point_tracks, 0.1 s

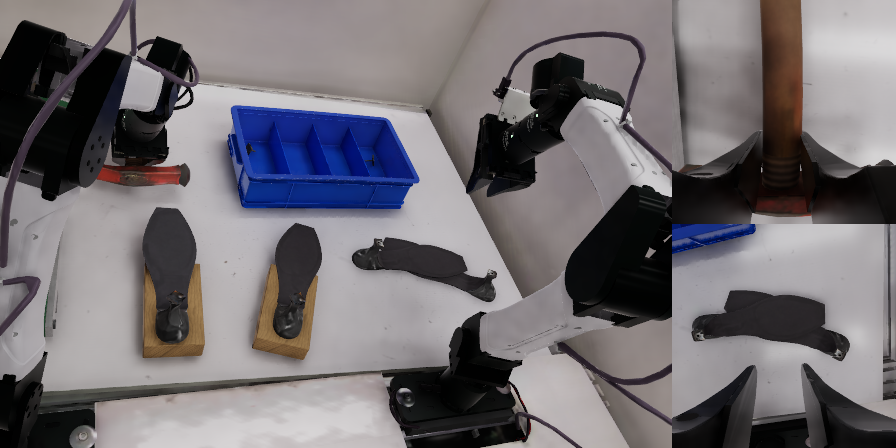R 242 -66 902, -31 22 93, 95 14 28, 36. L -342 -110 914, -48 11 87, 87 0 49, 27. Camera 715, 30 -65 -69
0: (527.9, 160.8, 0.791)
1: (467.1, 181.7, 0.894)
2: (496.4, 187.0, 0.910)
10: (145.2, 140.7, 0.809)
11: (147.1, 159.2, 0.925)
12: (117.4, 157.5, 0.902)

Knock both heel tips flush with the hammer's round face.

0: (527.9, 160.8, 0.791)
1: (467.0, 181.6, 0.894)
2: (496.6, 186.9, 0.910)
10: (148.7, 145.1, 0.824)
11: (144.9, 158.8, 0.936)
12: (132.6, 158.9, 0.927)
